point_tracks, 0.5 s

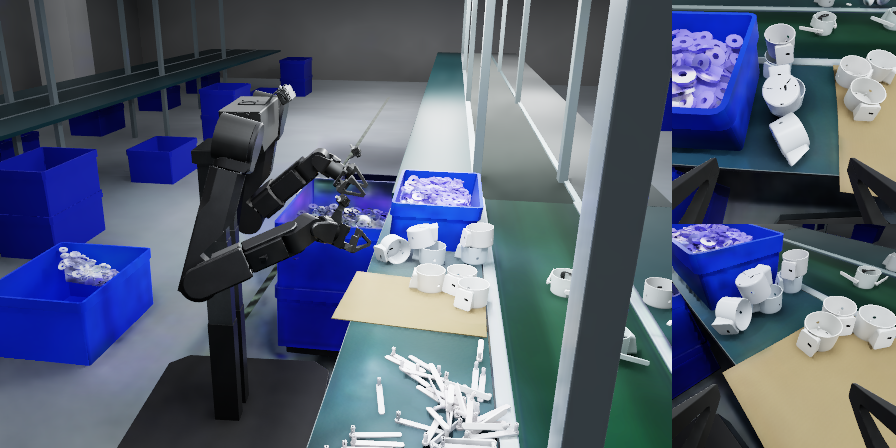R 56 39 1757, 73 19 65, 60 27 -75, 100. L 87 -113 2014, 82 56 10, -13 34 -93, 99. Base. Camera 825, 0 -94 -34
0: (324.1, 229.9, 1.679)
1: (342.9, 232.0, 1.802)
2: (369.5, 244.0, 1.712)
10: (332.3, 167.7, 2.003)
11: (361.3, 194.5, 1.959)
12: (364.4, 183.7, 2.070)
base: (0.000, 0.000, 0.000)

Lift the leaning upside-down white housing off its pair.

0: (324.1, 230.0, 1.679)
1: (342.9, 232.0, 1.802)
2: (369.5, 244.0, 1.712)
10: (332.3, 167.7, 2.003)
11: (361.3, 194.5, 1.959)
12: (364.5, 183.7, 2.070)
base: (0.024, -0.004, 0.000)
